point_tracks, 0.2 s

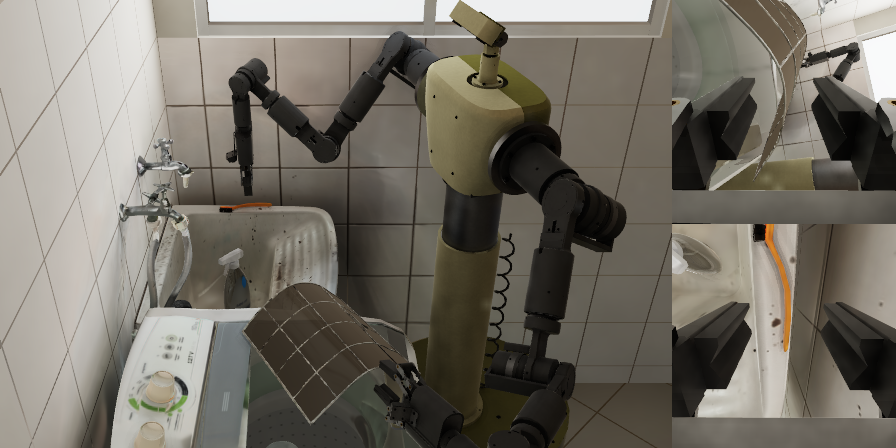R -251 -112 2278, -1 73 69, -6 -69 73, 47. L 91 285 1466, -48 -35 81, 17 -94 -30, 38. Camera 1560, 0 -83 -56
0: (245.6, 151.8, 2.195)
1: (248.4, 192.5, 2.253)
2: (248.8, 177.3, 2.302)
10: (421.9, 413.2, 1.369)
11: (388.1, 364.3, 1.457)
12: (382.2, 391.9, 1.475)

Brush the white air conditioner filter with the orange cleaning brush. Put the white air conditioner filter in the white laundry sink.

0: (245.1, 152.6, 2.196)
1: (248.3, 193.2, 2.254)
2: (248.4, 178.0, 2.303)
10: (422.9, 415.4, 1.369)
11: (388.8, 365.0, 1.455)
12: (382.6, 392.9, 1.474)
